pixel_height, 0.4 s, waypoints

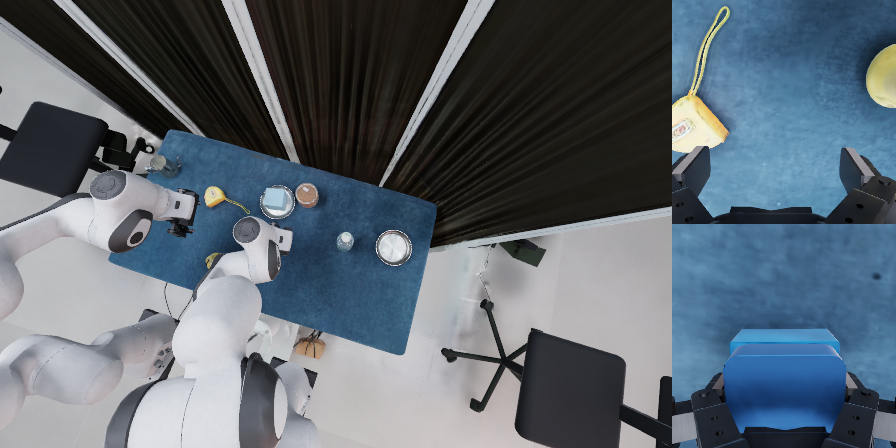R -226 974 102, 0 100 0, -12 0 -99, 59. L -468 835 176, 0 100 0, -12 0 -99, 85. Camera 1002, 0 98 18, 100 0 0

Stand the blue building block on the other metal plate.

R274243059500500500460 L194217166500500500501
